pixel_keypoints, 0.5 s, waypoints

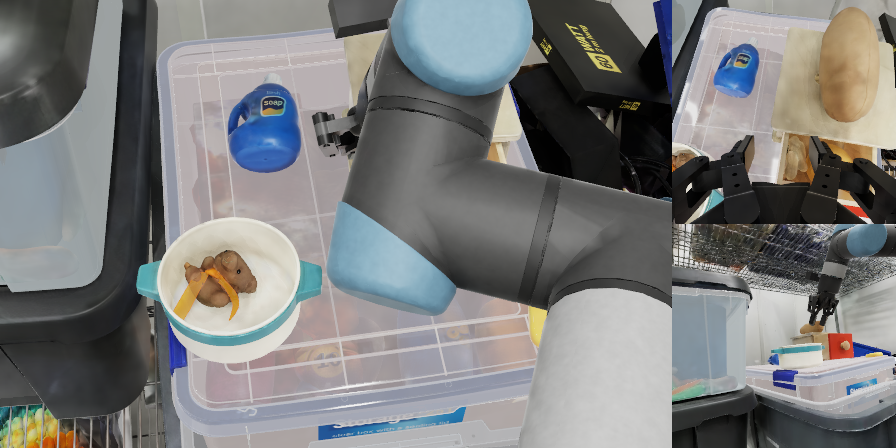R 42 -73 818, -10 13 99, 97 -21 13, 50. Camera 999, 0 -62 -79

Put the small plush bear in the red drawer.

R415444487370558471431489489
